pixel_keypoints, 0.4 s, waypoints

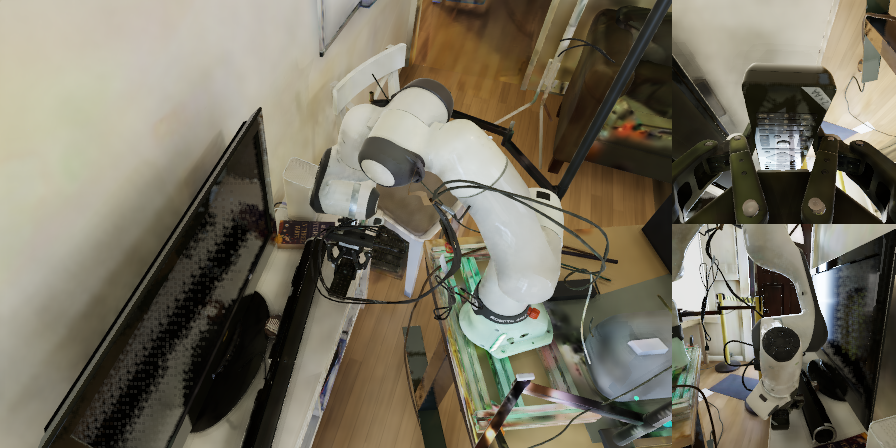R 28 154 1361, -14 92 37, 96 21 -16, 55. Camera 1223, 0 -62 -79

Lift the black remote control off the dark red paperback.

R513543506502593504513597508
